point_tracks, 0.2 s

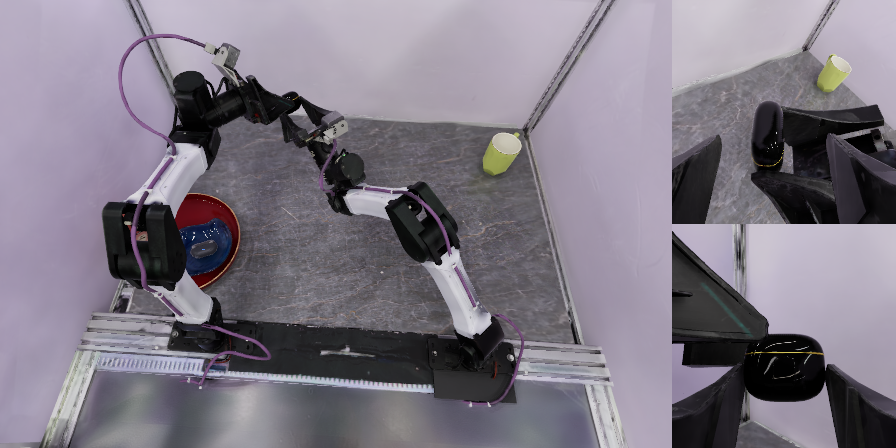R -101 -269 862, -47 -84 -28, 78 -54 32, 54. L -127 -280 838, 78 -54 31, 57 42 -71, 70. Camera 919, 1 -50 -87
0: (317.5, 153.1, 0.895)
1: (278.8, 113.9, 0.850)
2: (305.1, 99.6, 0.873)
10: (232.6, 123.2, 0.801)
11: (288.9, 102.4, 0.807)
12: (270.2, 95.0, 0.870)

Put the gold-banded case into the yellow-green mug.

0: (317.5, 153.1, 0.895)
1: (286.3, 109.8, 0.856)
2: (297.9, 103.5, 0.867)
10: (232.0, 124.0, 0.807)
11: (283.2, 101.4, 0.828)
12: (273.0, 97.6, 0.862)
